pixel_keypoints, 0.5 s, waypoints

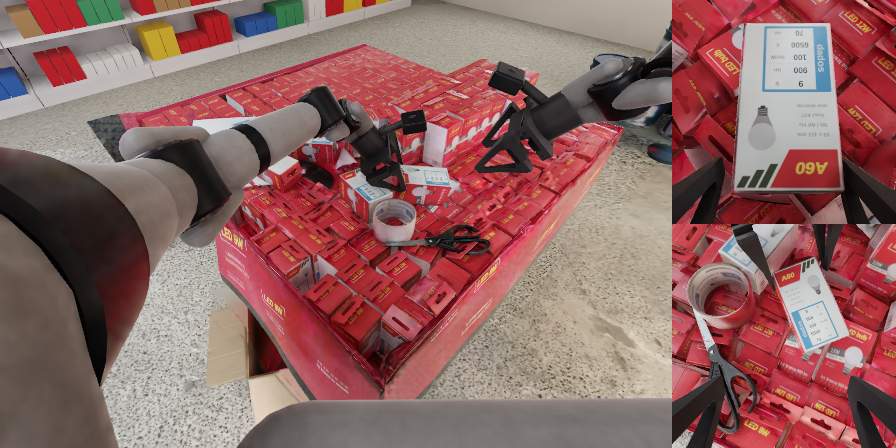R 253 -118 558, -57 33 75, 42 -67 61, 77. L 131 -101 687, 65 52 55, -5 76 -65, 71. Base. Camera 500, -1 -69 -73

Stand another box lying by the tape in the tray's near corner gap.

R726333500645421497653373503 L530372501566448508563412494 B500500500
